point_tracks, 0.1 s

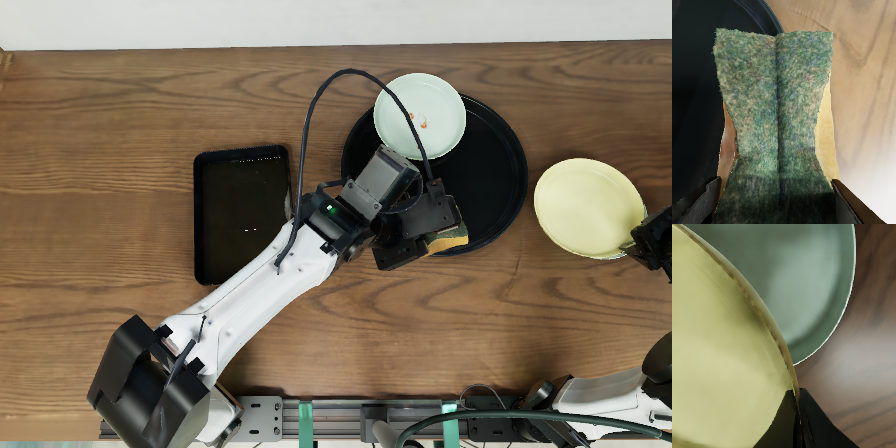R 486 39 793, -19 9 98, 54 84 3, 3. L 124 18 733, 60 12 79, 26 91 -34, 48. Camera 866, -2 -34 -94
0: (695.6, 243.6, 0.676)
1: (625.0, 241.6, 0.793)
2: (632.2, 253.2, 0.793)
10: (374.5, 226.6, 0.639)
11: (423.9, 256.2, 0.722)
12: (409.9, 215.8, 0.745)

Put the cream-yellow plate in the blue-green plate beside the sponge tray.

0: (708.5, 241.6, 0.687)
1: (639.7, 236.8, 0.805)
2: (644.9, 247.3, 0.806)
10: (374.5, 226.6, 0.639)
11: (419.3, 243.0, 0.729)
12: (414.3, 228.4, 0.737)
